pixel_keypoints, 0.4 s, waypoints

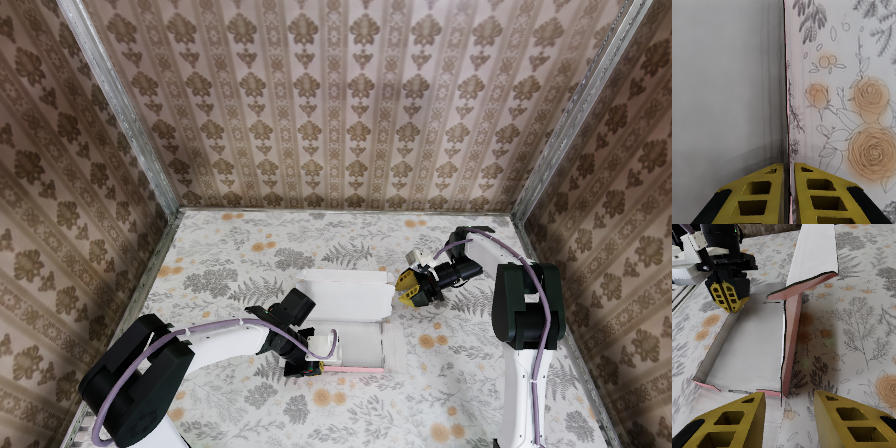R 161 168 856, -90 40 18, -13 -62 77, 27. L -39 333 819, 49 62 61, -5 72 -69, 1. Camera 856, 0 -67 -74

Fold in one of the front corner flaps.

R624593490578628489574606504 L454681499483717501484708495
